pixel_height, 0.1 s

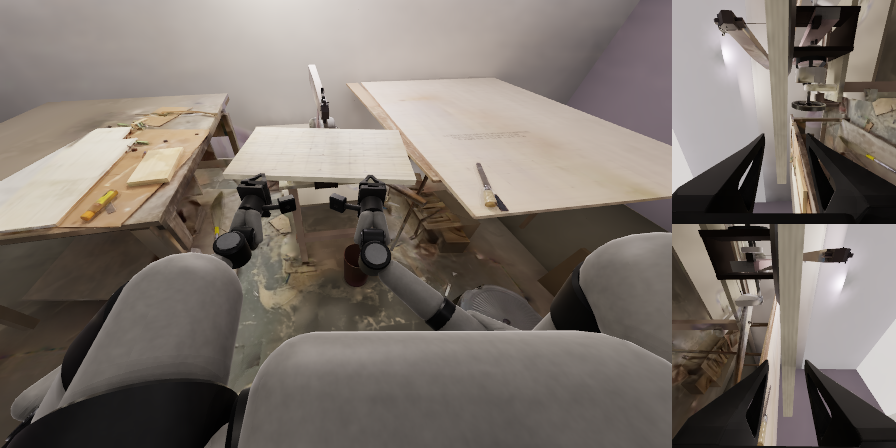R 98 371 517, 6 0 100, 0 -100 0, 43. L -211 374 523, 4 1 100, 0 100 -1, 50. Base. Camera 377, 0 72 69, 100 0 0

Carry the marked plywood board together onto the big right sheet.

R369180005500500500501 L266179001500500499494 B500500500
